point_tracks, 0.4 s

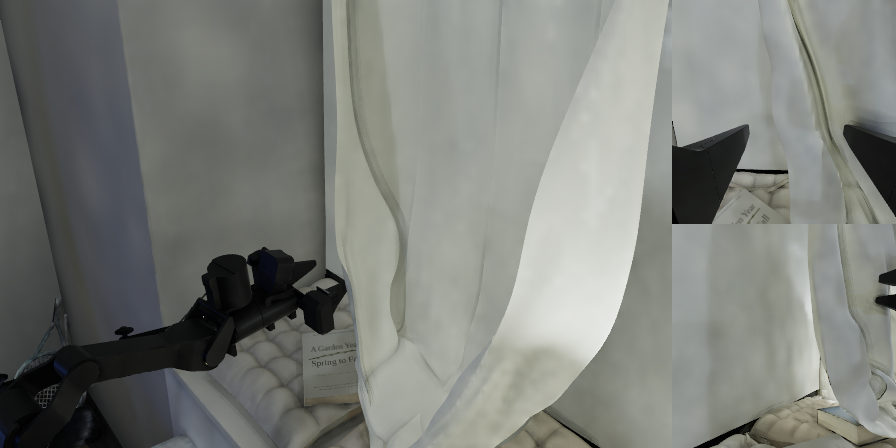R -15 86 1031, 77 -36 53, 63 32 -71, 86. Camera 864, 0 -91 -42
0: (266.6, 306.7, 0.968)
1: (307.6, 264.1, 1.068)
2: (347.3, 288.5, 0.993)

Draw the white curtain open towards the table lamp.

0: (275.8, 313.3, 0.953)
1: (318.8, 269.5, 1.051)
2: (358.2, 295.4, 0.974)
